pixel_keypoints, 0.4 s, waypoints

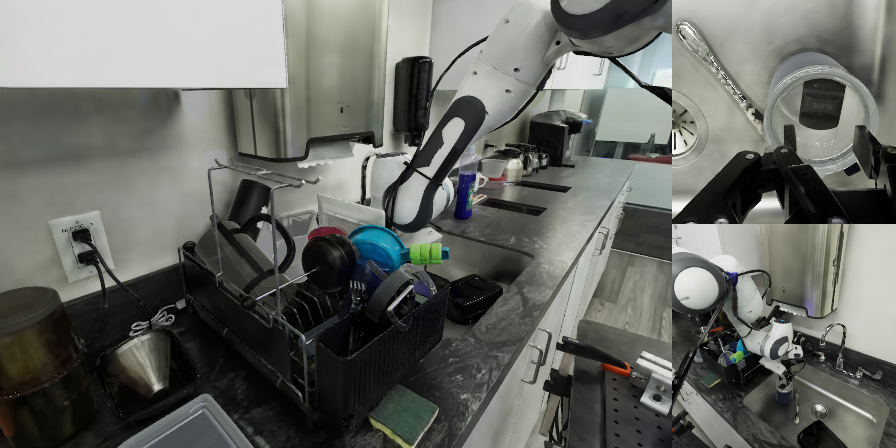R 119 173 867, 0 94 35, -72 25 -65, 43. Camera 448, -1 -94 -35

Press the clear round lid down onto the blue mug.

R552547499556605495542618501
